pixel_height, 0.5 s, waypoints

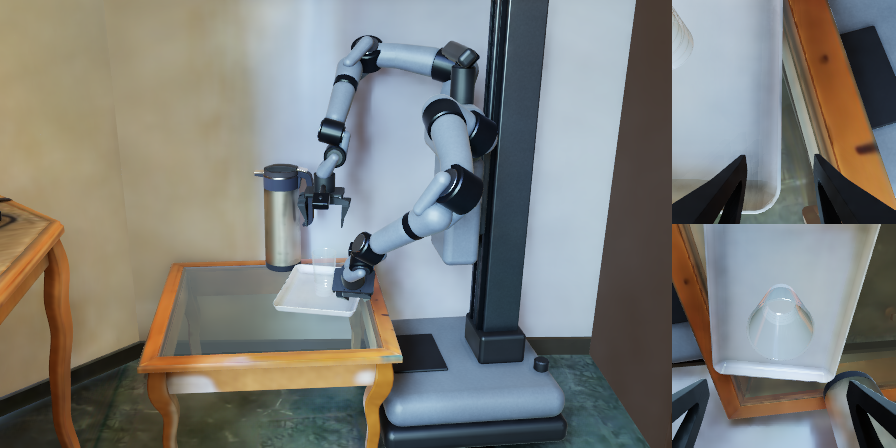R -30 671 1848, 0 100 1, -100 0 9, 89. L 53 827 1718, 10 80 59, 99 -1 -16, 41. Camera 880, 0 34 94, 100 0 0

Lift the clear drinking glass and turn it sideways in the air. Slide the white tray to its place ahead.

R324237168499499500500 L356296054501501501501
